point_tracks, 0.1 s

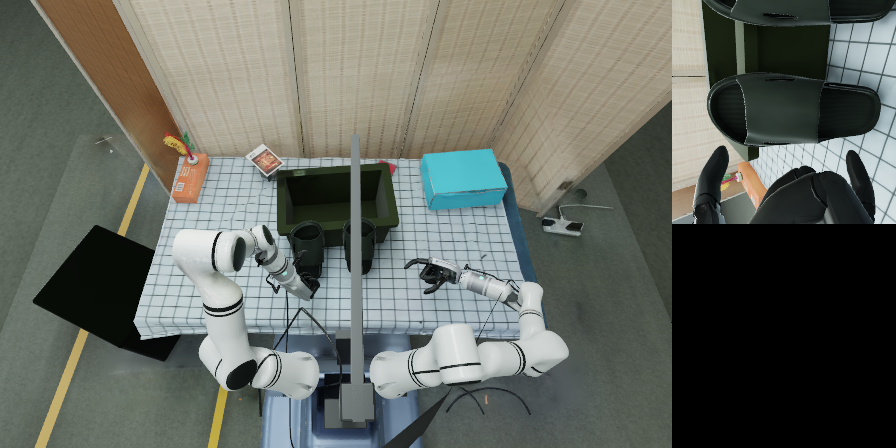R 249 173 1142, -90 13 -43, -41 -59 69, 96, tips -30 71 139, -37 153 142, -34 80 86, -46 80 70, -60 81 55. L -87 130 1116, -5 -45 89, 8 89 46, 97, tips 38 70 137, 47 155 140, 45 79 82, 56 80 65, 68 77 50. Camera 1277, -1 -46 -89
0: (447.0, 273.0, 1.193)
1: (428.1, 293.8, 1.102)
2: (406.7, 267.5, 1.182)
3: (-0.030, 0.071, 0.139)
4: (-0.037, 0.153, 0.142)
5: (-0.034, 0.080, 0.086)
6: (-0.046, 0.080, 0.070)
7: (-0.060, 0.081, 0.055)
10: (306.2, 292.1, 1.009)
11: (309.4, 283.3, 1.143)
12: (304.8, 250.9, 1.090)
13: (0.038, 0.070, 0.137)
14: (0.047, 0.155, 0.140)
15: (0.045, 0.079, 0.082)
16: (0.056, 0.080, 0.065)
17: (0.068, 0.077, 0.050)

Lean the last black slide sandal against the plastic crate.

0: (447.0, 273.0, 1.193)
1: (428.6, 294.5, 1.100)
2: (406.1, 266.9, 1.184)
4: (-0.037, 0.152, 0.143)
10: (306.4, 293.1, 1.004)
11: (309.8, 284.7, 1.139)
12: (305.0, 250.8, 1.083)
